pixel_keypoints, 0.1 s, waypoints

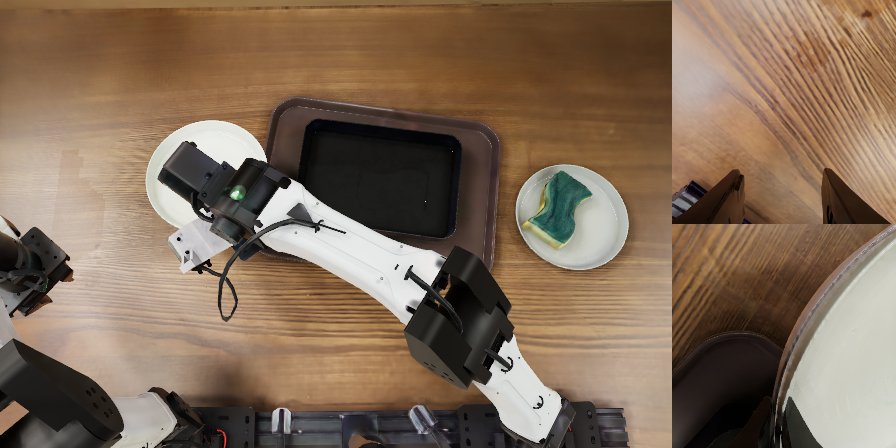R -142 -5 827, -20 5 98, -56 -82 -7, 6. L -390 86 783, 2 33 94, 63 -74 25, 36. Camera 904, 0 -31 -95

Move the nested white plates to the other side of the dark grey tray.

R381518490384527491376510491 L171557499237566500204616499
